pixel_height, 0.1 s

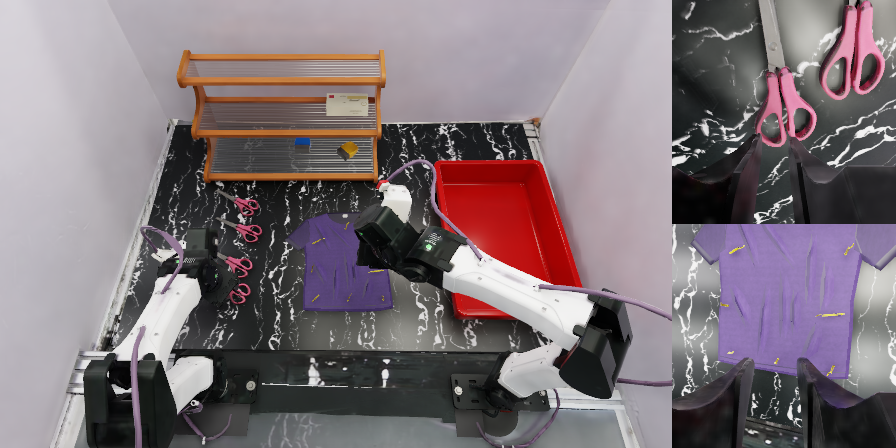R 65 762 388, -22 73 65, 97 23 7, 33. L -260 900 353, -13 93 33, 57 -20 79, 21. Camera 947, -1 86 51, 100 1 0

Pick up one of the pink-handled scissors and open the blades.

R370250185500500500499 L228293038494500501499
